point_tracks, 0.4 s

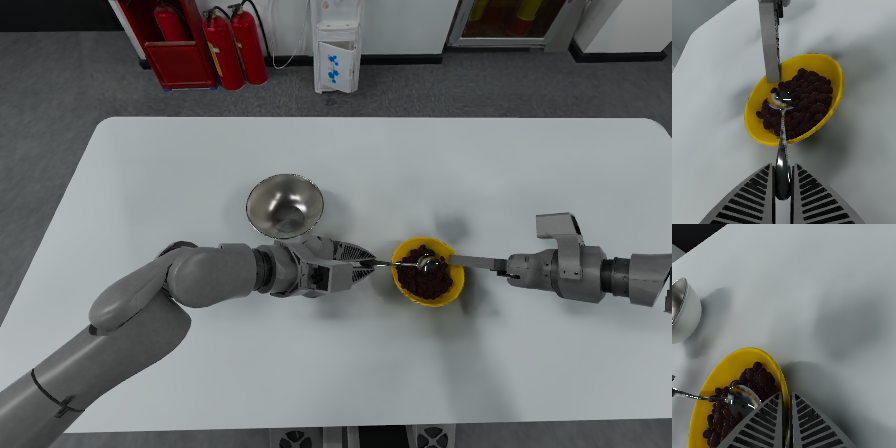R 251 75 654, -66 -1 75, 75 10 66, 5. L 62 77 614, 70 5 71, -9 100 1, 15. Camera 642, 2 -48 -88
0: (519.5, 266.1, 0.564)
1: (453.3, 259.7, 0.646)
2: (459.2, 260.1, 0.663)
10: (323.0, 265.7, 0.528)
11: (366.8, 271.9, 0.614)
12: (368.3, 254.3, 0.614)

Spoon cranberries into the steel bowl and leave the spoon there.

0: (519.5, 266.1, 0.564)
1: (453.9, 259.8, 0.648)
2: (458.6, 260.0, 0.661)
10: (334.5, 282.5, 0.503)
11: (376.5, 285.0, 0.591)
12: (377.6, 274.4, 0.592)
